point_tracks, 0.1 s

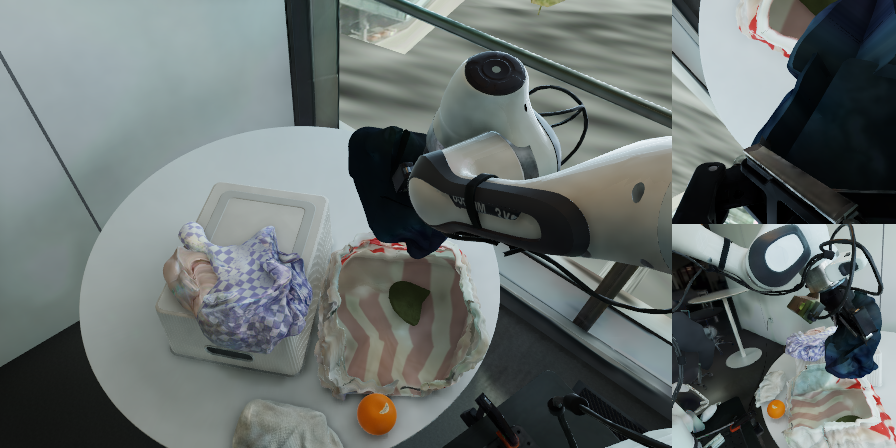R 170 -67 882, -2 31 95, -97 23 -9, 88. Camera 969, 0 -65 -76
0: (446.4, 157.3, 0.768)
1: (459.4, 180.2, 0.888)
2: (402.1, 193.5, 0.877)

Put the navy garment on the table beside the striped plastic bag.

0: (438.1, 140.4, 0.809)
1: (443.8, 161.6, 0.934)
2: (392.6, 178.9, 0.911)
